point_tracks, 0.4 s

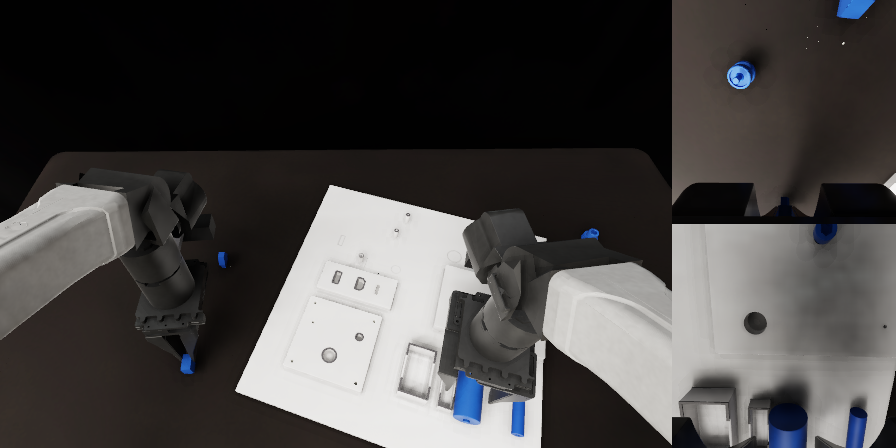R 168 208 496, 4 53 85, 96 23 -18, 50. L -200 175 534, 1 67 74, 100 -7 5, 10. Camera 559, -1 -59 -80
0: (500.7, 369.4, 0.395)
1: (442.1, 382.3, 0.503)
2: (499.5, 399.6, 0.490)
10: (155.6, 308.0, 0.445)
11: (197.9, 353.2, 0.535)
12: (175.5, 355.2, 0.533)

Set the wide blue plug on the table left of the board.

0: (500.0, 371.4, 0.396)
1: (442.0, 383.8, 0.504)
2: (498.9, 400.8, 0.491)
10: (155.4, 308.0, 0.445)
11: (194.1, 353.5, 0.534)
12: (179.0, 354.8, 0.533)
